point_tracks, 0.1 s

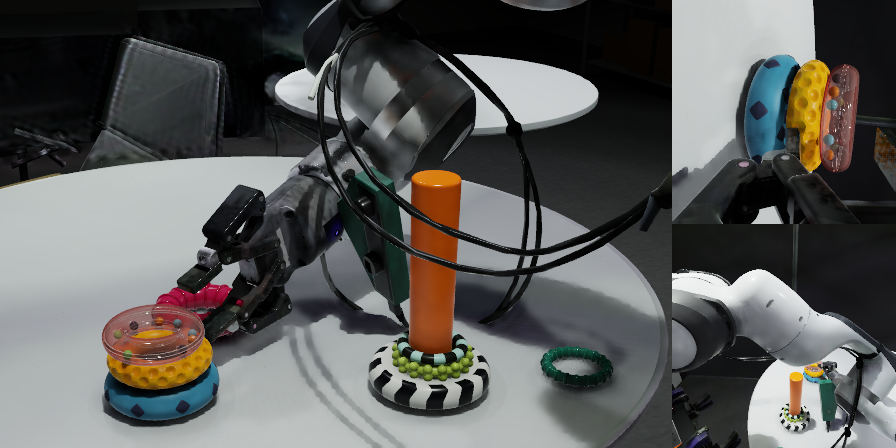R -118 72 890, -60 54 -59, -18 -81 -56, 48. Camera 456, 0 -93 -36
0: (286.9, 231.5, 0.961)
1: (209.9, 336.0, 0.909)
2: (190.2, 276.2, 0.871)

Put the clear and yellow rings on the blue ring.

0: (303.5, 194.8, 0.968)
1: (233.4, 302.3, 0.925)
2: (210.4, 254.6, 0.889)
